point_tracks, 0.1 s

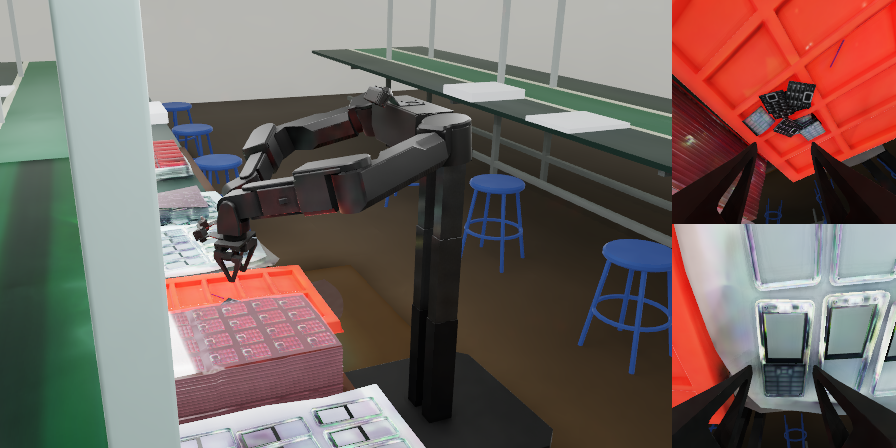R -293 76 2020, -2 94 34, -37 -32 87, 71. L -237 116 1660, 0 94 34, 28 -33 90, 62. Base. Camera 812, 0 -94 -34
0: (234.5, 211.0, 1.979)
1: (239.4, 255.6, 1.980)
2: (231.8, 244.6, 2.059)
10: (234.5, 225.4, 1.619)
11: (244.0, 265.8, 1.697)
12: (229.9, 279.2, 1.623)
base: (0.000, 0.000, 0.000)

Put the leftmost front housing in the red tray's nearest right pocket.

0: (234.8, 211.4, 1.980)
1: (239.4, 255.5, 1.984)
2: (232.5, 245.5, 2.056)
10: (234.5, 225.4, 1.619)
11: (244.1, 265.8, 1.697)
12: (229.8, 279.3, 1.623)
